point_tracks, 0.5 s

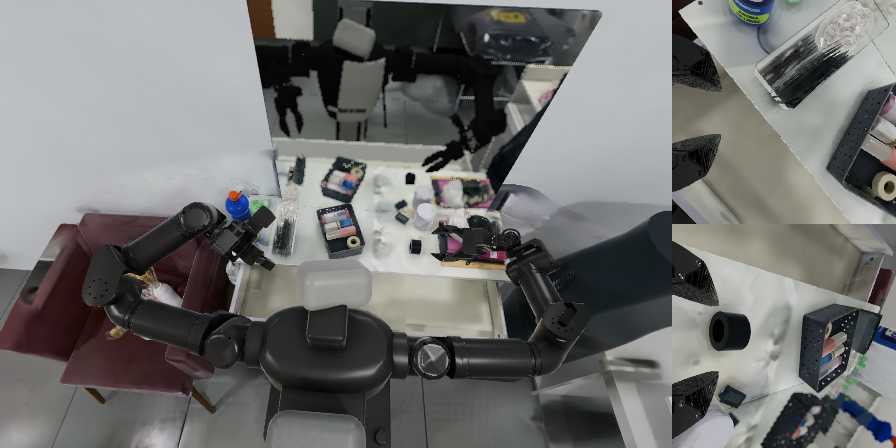R 340 70 1215, -78 4 63, 10 -98 19, 67. L -227 117 1127, 23 31 92, 72 59 -38, 43. Camera 1129, 1 -55 -84
0: (467.0, 243.4, 1.140)
1: (431.9, 256.0, 1.207)
2: (432.9, 231.6, 1.223)
10: (249.8, 251.0, 1.016)
11: (273.0, 265.9, 1.115)
12: (260.7, 253.9, 1.139)

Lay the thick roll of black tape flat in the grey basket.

0: (463.2, 245.3, 1.156)
1: (428.8, 257.9, 1.222)
2: (429.8, 233.6, 1.239)
10: (249.8, 250.9, 1.016)
11: (272.9, 265.8, 1.115)
12: (260.8, 253.9, 1.139)
